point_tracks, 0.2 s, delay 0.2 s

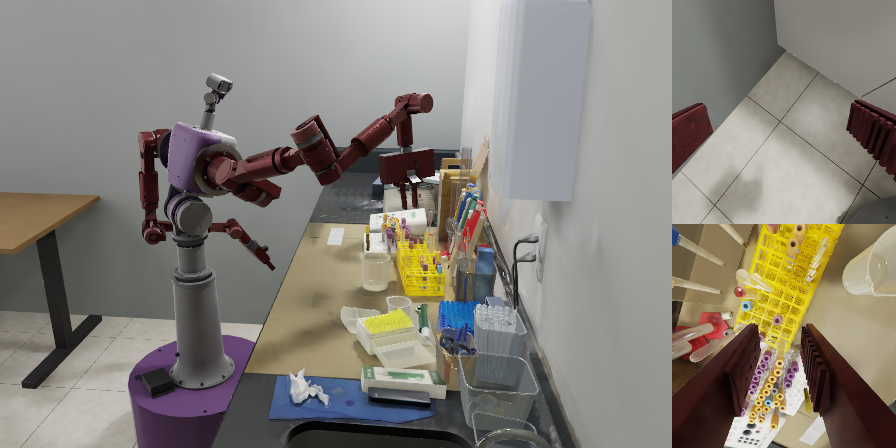R 221 -59 1773, 10 96 25, -92 18 -34, 26. L -331 193 2856, 48 65 59, 54 31 -78, 92. Base. Head -42 33. Camera 762, 0 -94 -34
0: (406.9, 164.6, 1.744)
1: (416.4, 202.9, 1.781)
2: (402.9, 205.5, 1.765)
10: (253.6, 248.4, 2.785)
11: (272.8, 268.2, 2.812)
12: (262.3, 259.8, 2.900)
base: (0.000, 0.000, 0.000)
head: (-0.731, 0.577)

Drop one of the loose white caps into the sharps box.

0: (398.7, 150.2, 1.779)
1: (408.9, 187.8, 1.817)
2: (396.9, 190.8, 1.794)
10: (253.6, 248.4, 2.785)
11: (272.8, 268.2, 2.812)
12: (262.2, 259.8, 2.900)
base: (0.000, 0.000, 0.004)
head: (-0.729, 0.574)
